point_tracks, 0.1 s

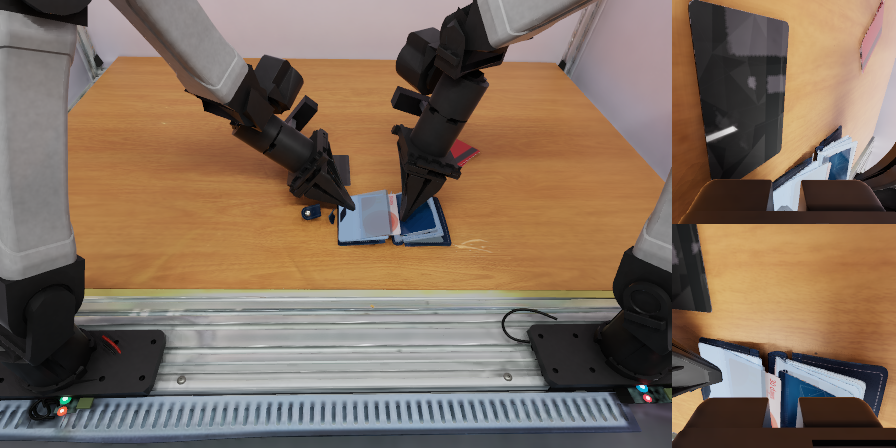R 100 -16 571, -33 72 62, 94 22 25, 0. L 19 -30 605, 77 46 44, 64 -58 -50, 0. Camera 425, 2 -70 -71
0: (447.5, 143.0, 0.498)
1: (399.2, 211.5, 0.569)
2: (411.7, 214.6, 0.574)
10: (283.3, 162.5, 0.552)
11: (352.8, 200.3, 0.600)
12: (344.2, 208.3, 0.610)

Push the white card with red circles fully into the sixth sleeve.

0: (447.7, 130.5, 0.495)
1: (396.5, 197.1, 0.571)
2: (408.8, 200.8, 0.576)
10: (282.9, 163.8, 0.554)
11: (351.9, 201.4, 0.603)
12: (342.5, 209.9, 0.614)
